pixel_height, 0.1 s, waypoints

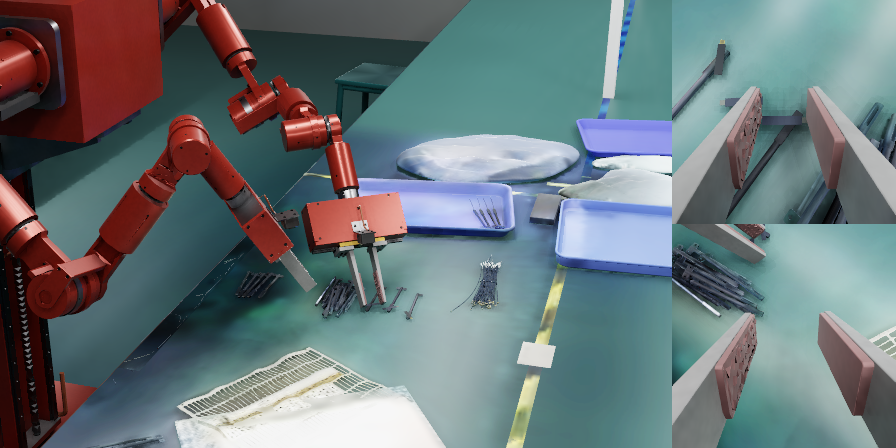R -52 734 1549, 53 83 17, 31 0 -95, 36. L 59 809 1624, 21 77 -61, -94 0 -33, 27. Camera 831, 0 39 92, 100 0 0

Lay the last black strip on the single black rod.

R303276096500500501498 L368299020500500500473
